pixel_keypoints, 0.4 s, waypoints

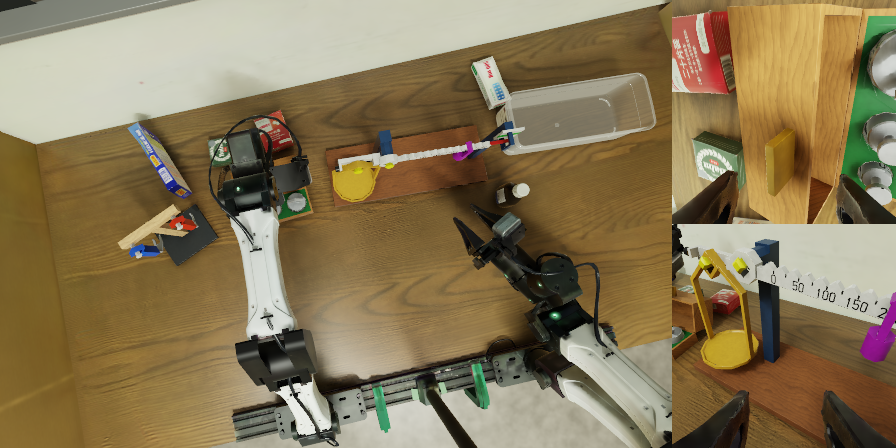R 254 -15 743, -62 -73 29, 77 -64 5, 37. L -154 -96 831, -8 -22 97, 27 93 23, 45. Camera 935, -1 -9 -100

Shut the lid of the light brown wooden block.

R677559501620501501640476501 L425444520436457518426411516
